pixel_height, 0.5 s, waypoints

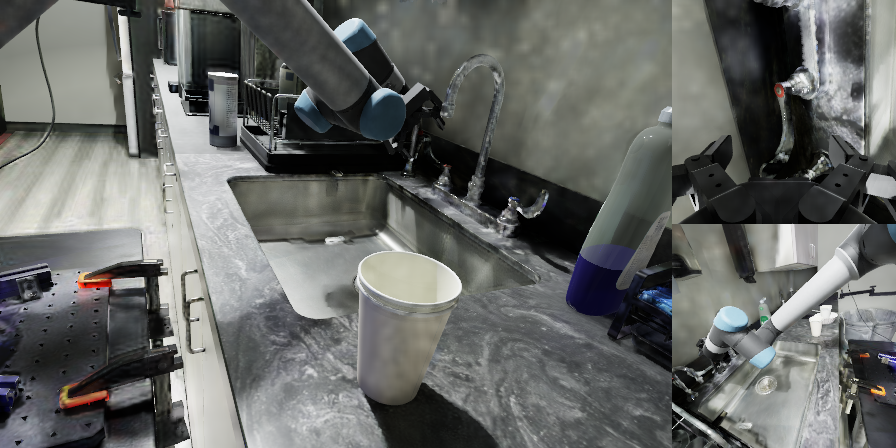R 213 177 912, 67 64 37, -66 75 -11, 85. Camera 290, 4 40 92, 99 -11 0

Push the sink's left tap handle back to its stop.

done
